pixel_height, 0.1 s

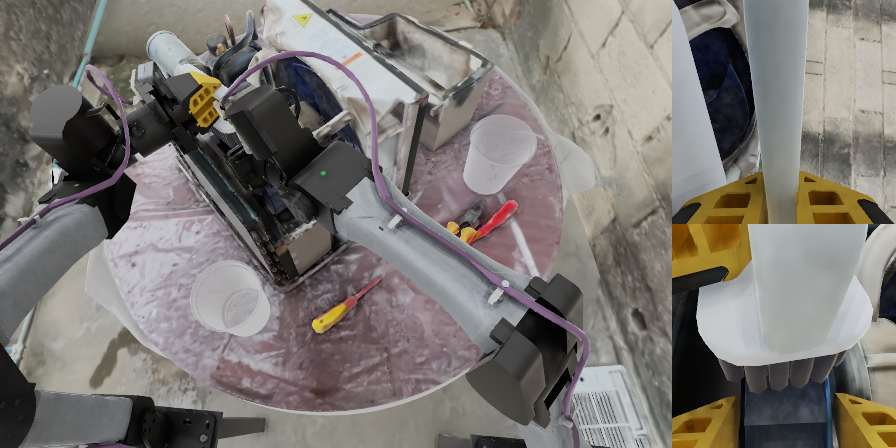R -147 492 368, -49 58 66, 79 -3 61, 44. L -190 417 414, 79 -3 61, -11 -99 9, 8. Camera 736, -4 90 43, 100 5 0

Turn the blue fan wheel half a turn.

R255151238503498505514 L215091318500502500492
